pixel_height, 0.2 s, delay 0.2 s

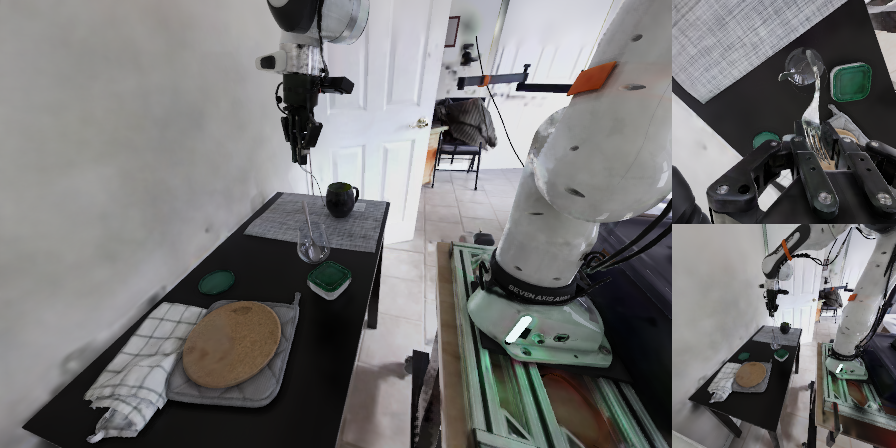R -94 189 586, -12 99 -12, 64 -1 -77, 21. Camera 479, -2 54 84, 100 4 0

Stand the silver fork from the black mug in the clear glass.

R289171281497504505480
